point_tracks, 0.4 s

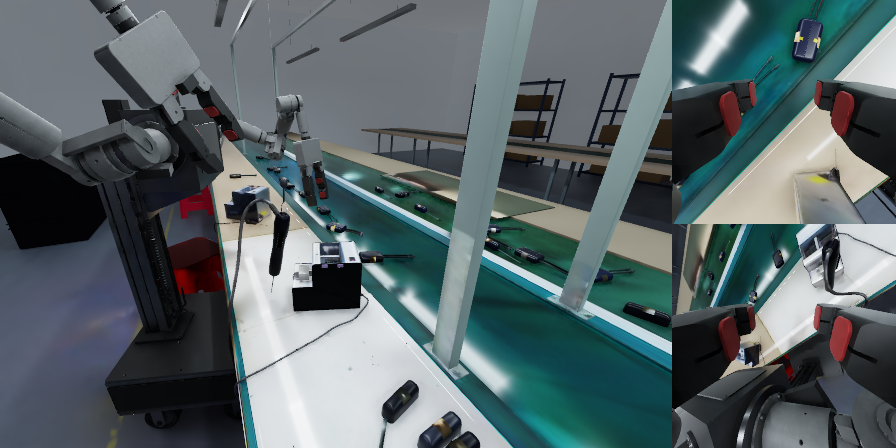R -286 -189 734, 34 62 71, -22 79 -58, 106. L -85 -118 1393, 18 94 28, -44 33 -84, 106. Camera 527, 0 -92 -38
0: (192.5, 108.8, 0.648)
1: (235.4, 136.0, 0.770)
2: (213.7, 167.2, 0.697)
10: (313.6, 175.5, 1.360)
11: (312.0, 203.3, 1.340)
12: (324.6, 196.6, 1.446)

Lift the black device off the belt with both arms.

0: (220.7, 110.9, 0.717)
1: (250.4, 132.8, 0.847)
2: (235.8, 163.4, 0.780)
10: (323.4, 179.0, 1.305)
11: (320.7, 207.8, 1.284)
12: (338.2, 200.9, 1.374)
